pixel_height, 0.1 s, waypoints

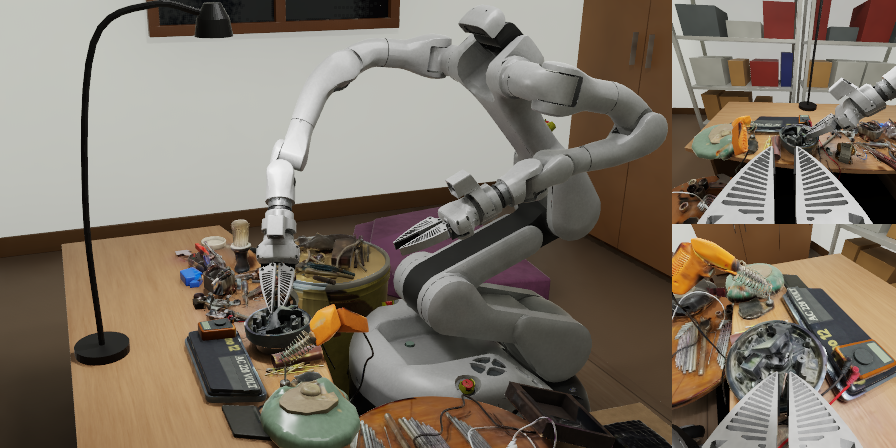R -139 791 1597, -1 74 -67, -100 0 2, 11. L 149 632 1587, -88 37 -30, -33 -2 94, 25. Camera 864, 0 34 94, 100 0 0

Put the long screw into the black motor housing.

R276309072500500500501 L403246232500500500487
